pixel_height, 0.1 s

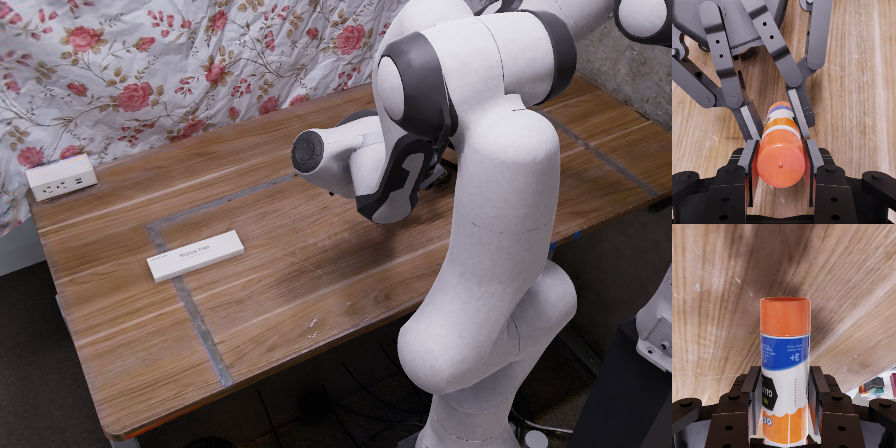R 132 934 1102, -46 71 -54, 76 0 -65, 25. L 99 900 1064, 45 71 54, 56 24 -79, 25. Camera 1032, 0 68 73, 100 1 0

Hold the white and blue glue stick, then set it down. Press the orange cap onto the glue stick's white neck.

R401192104500500500475 L390195121500500500475
